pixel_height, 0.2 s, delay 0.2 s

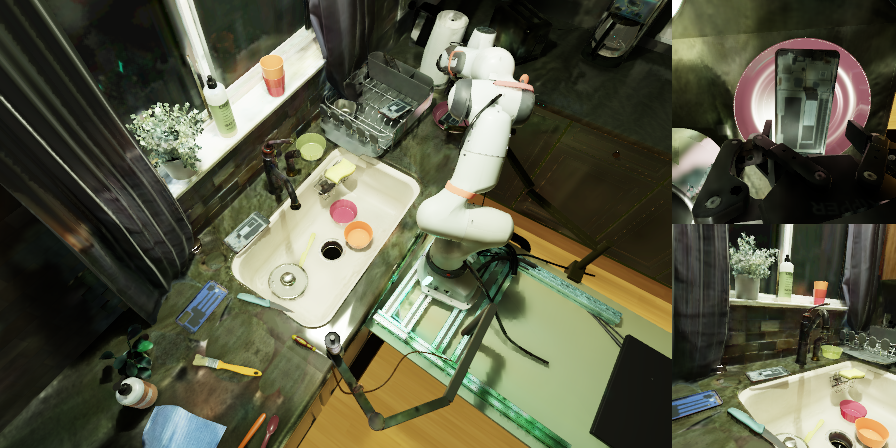R 513 1121 1249, -1 100 -2, 77 0 -64, 88. Camera 1182, 0 85 52, 100 0 0

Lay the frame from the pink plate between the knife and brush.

R456114036500501500501
